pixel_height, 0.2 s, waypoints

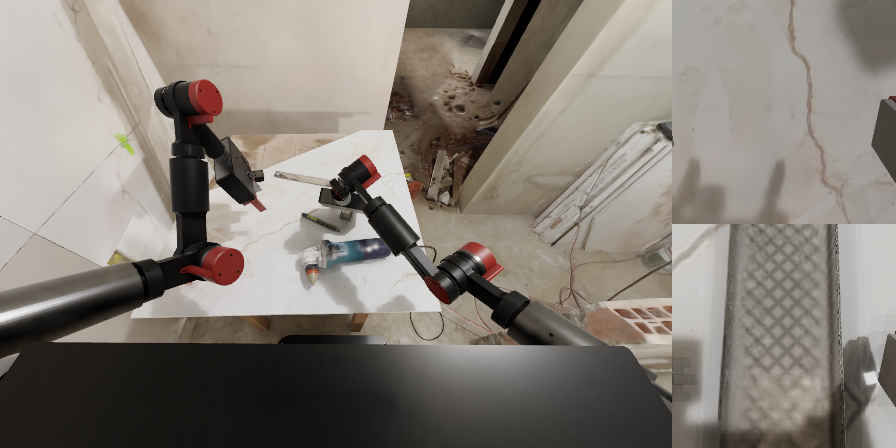R 45 620 502, 12 85 52, 97 0 -23, 70. L -216 496 433, 25 96 9, 34 0 -94, 70. Base. Head 0 56. Camera 643, 1 82 57, 100 -1 0

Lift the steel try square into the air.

R347208019 L259198147500500500500 B500500500
